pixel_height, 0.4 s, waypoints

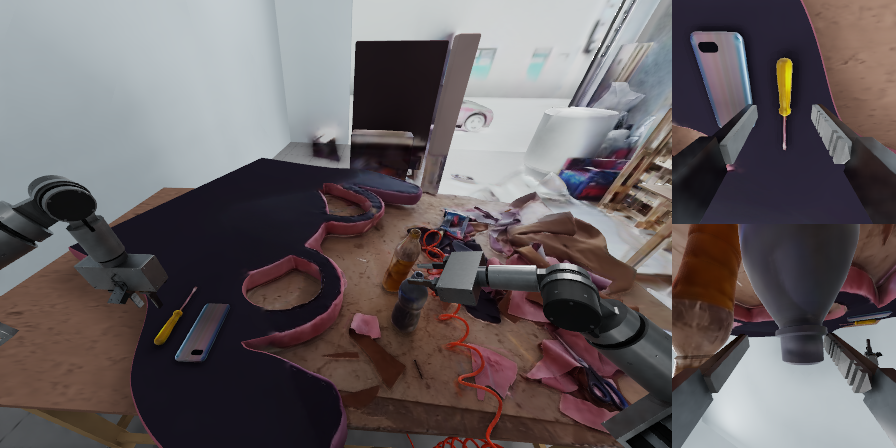R 222 474 432, -71 49 51, -59 -1 -81, 62. L -475 497 356, 0 100 0, -100 0 5, 44. Base. Camera 716, 0 58 82, 100 0 0

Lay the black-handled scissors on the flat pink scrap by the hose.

R424272259500499500499 L149303219 B500500500
